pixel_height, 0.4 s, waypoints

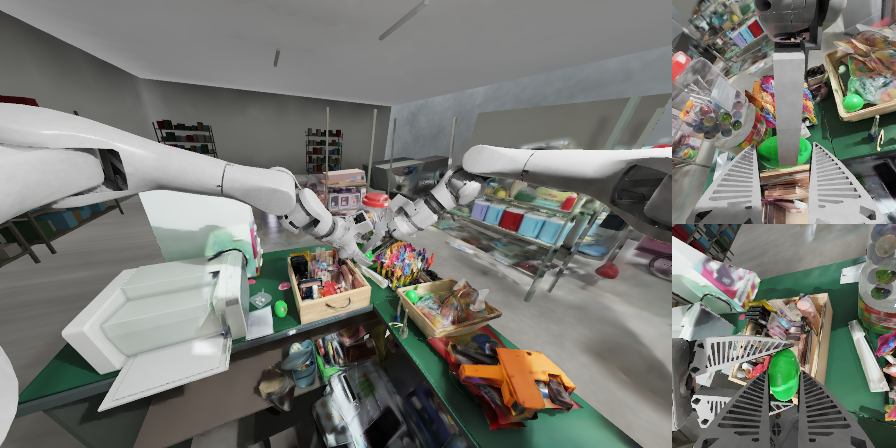R 127 351 550, -61 77 18, 73 46 50, 38. L 113 361 555, 54 66 53, 30 44 -85, 71. Base. Camera 566, 2 41 91, 100 -4 0

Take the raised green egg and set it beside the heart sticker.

R369252215500500500495 L364254205500500500494 B500500500
